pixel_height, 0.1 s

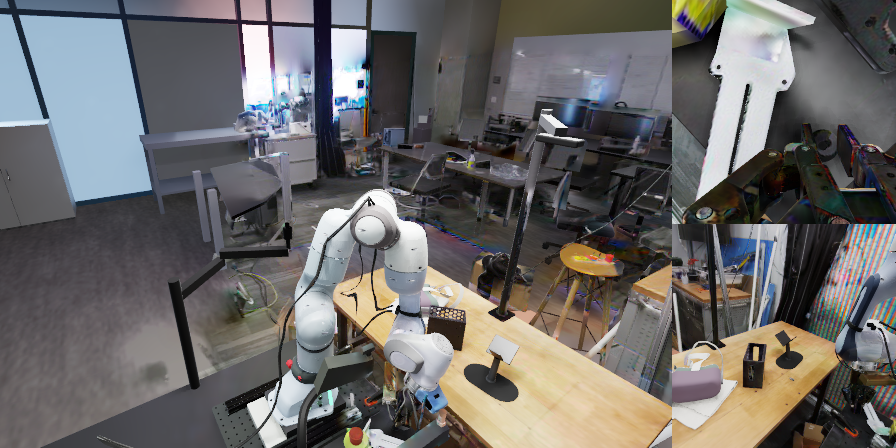R 185 1028 812, -30 95 5, 15 -1 99, 23. Camera 1020, 0 40 92, 100 0 0

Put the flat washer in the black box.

R396422000499501501477
